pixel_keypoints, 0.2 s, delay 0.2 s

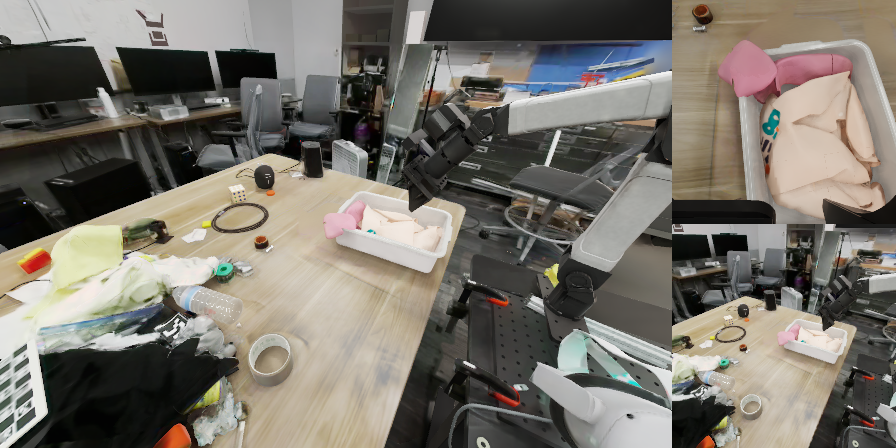R 226 -59 661, -48 48 74, 58 -46 67, 74. Camera 541, 2 -82 -58

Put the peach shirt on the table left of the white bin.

R605436595569487585581468578
